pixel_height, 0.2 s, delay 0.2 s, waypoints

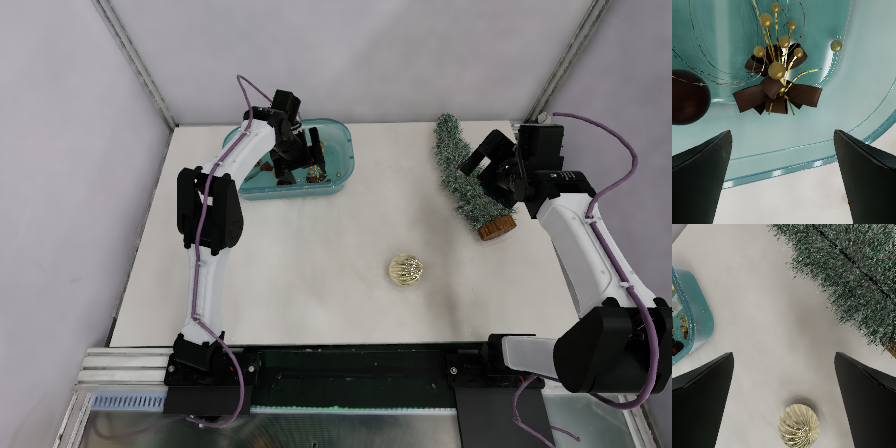R 293 638 488, -4 66 75, 79 48 -38, 84. L -96 765 613, 26 91 33, 94 -31 13, 83. Camera 855, -2 86 51, 100 3 0

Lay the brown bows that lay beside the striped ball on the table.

R477178217 L309174077499499501501
